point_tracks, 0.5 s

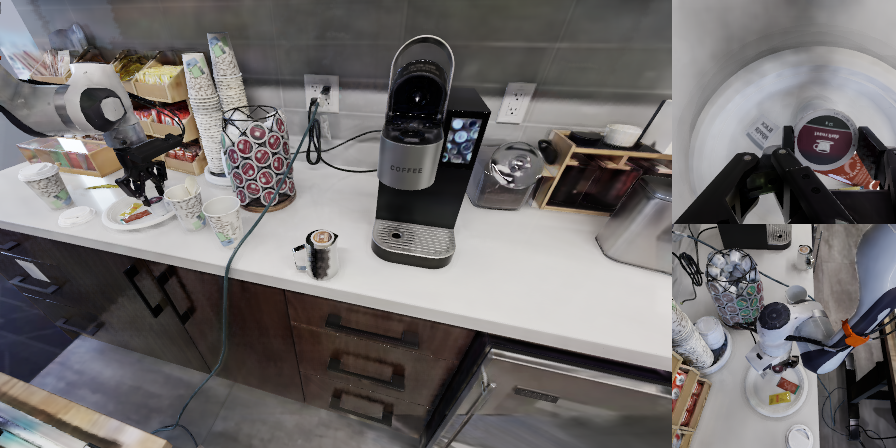R -533 -75 800, 1 80 60, -30 57 -76, 51. Camera 473, -1 -80 -60
0: (136.2, 160.1, 0.728)
1: (163.9, 192.6, 0.827)
2: (144.3, 204.9, 0.773)

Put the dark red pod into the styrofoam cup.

0: (128.2, 144.0, 0.701)
1: (155.9, 180.8, 0.794)
2: (139.3, 190.2, 0.751)
